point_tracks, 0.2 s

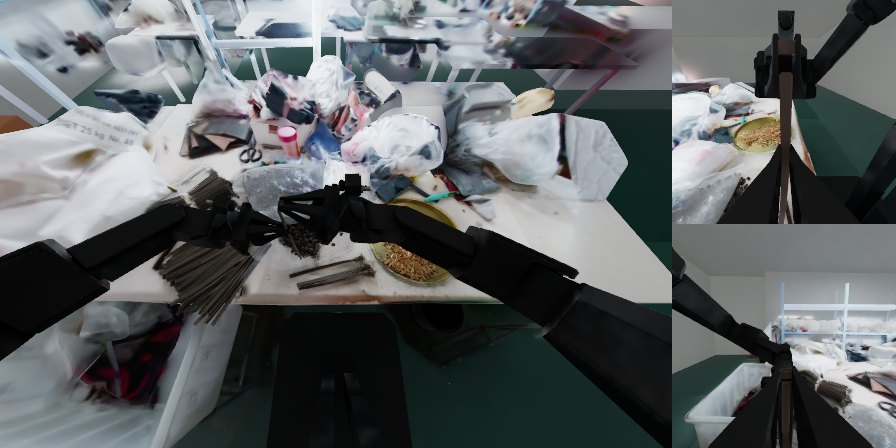R -89 -33 330, -94 -18 -29, 2 -87 49, 12. L -113 12 410, 100 1 0, -1 87 -49, 8. Base. Camera 639, 1 -49 -87
0: (348.4, 218.1, 0.364)
1: (284.0, 212.7, 0.322)
2: (286.8, 197.6, 0.338)
10: (229.3, 228.8, 0.410)
11: (283.5, 235.1, 0.404)
12: (285.3, 223.9, 0.417)
base: (0.000, 0.000, 0.000)

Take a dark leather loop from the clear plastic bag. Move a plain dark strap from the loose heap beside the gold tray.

0: (347.8, 218.4, 0.365)
1: (284.1, 210.0, 0.326)
2: (285.8, 200.6, 0.335)
10: (229.4, 228.8, 0.410)
11: (283.8, 233.6, 0.406)
12: (285.1, 225.5, 0.415)
base: (0.000, 0.000, 0.001)
